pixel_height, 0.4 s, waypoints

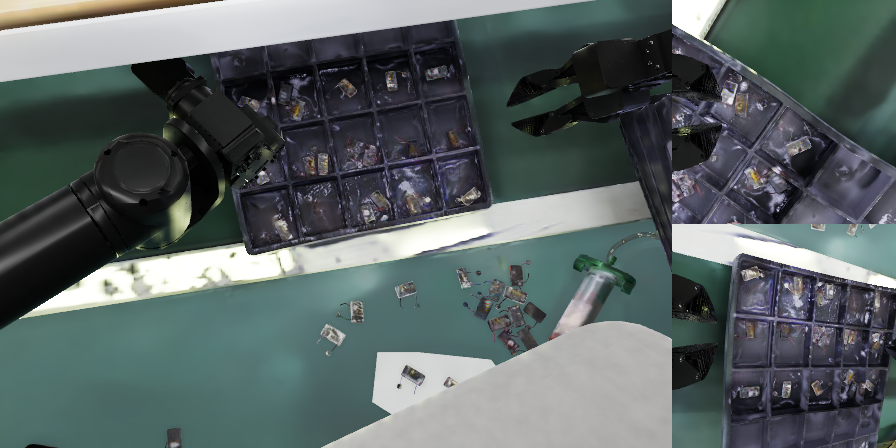R 241 708 411, -52 84 16, -25 -34 91, 20. L -100 748 360, 5 94 33, 71 -27 65, 20. Camera 861, 0 94 34, 100 0 0

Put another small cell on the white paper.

R517113153500500500499 L276214084491535511499
